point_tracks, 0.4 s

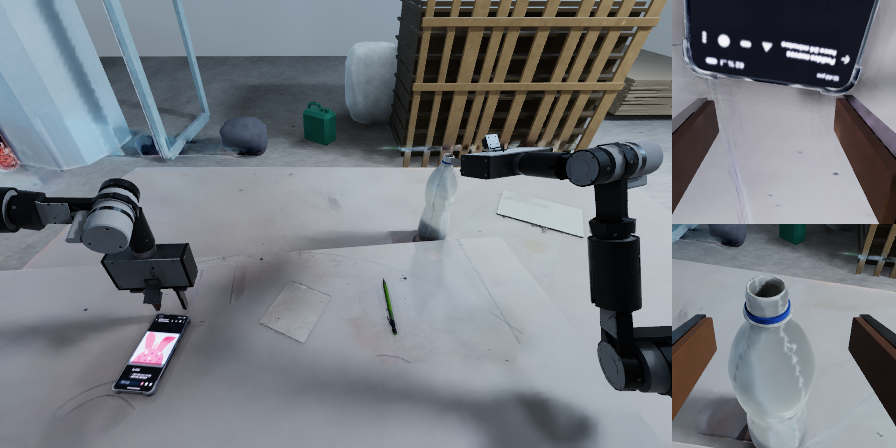R 309 -151 753, -22 -23 95, 97 -16 19, 56. L -362 176 703, -5 76 65, -99 2 -11, 50. Base. Head 0 39. Camera 621, 0 -77 -63
0: (503.9, 162.3, 0.640)
1: (452.7, 161.9, 0.746)
2: (481.5, 158.1, 0.760)
10: (153.6, 267.5, 0.624)
11: (154.2, 304.8, 0.699)
12: (187.5, 303.2, 0.706)
base: (0.000, 0.000, 0.000)
head: (0.000, 0.681)

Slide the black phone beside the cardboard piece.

0: (503.8, 162.4, 0.640)
1: (452.8, 161.9, 0.746)
2: (481.3, 158.2, 0.760)
10: (147.2, 275.6, 0.610)
11: (143.7, 314.3, 0.679)
12: (179.8, 306.5, 0.702)
base: (0.000, 0.000, 0.001)
head: (0.000, 0.679)
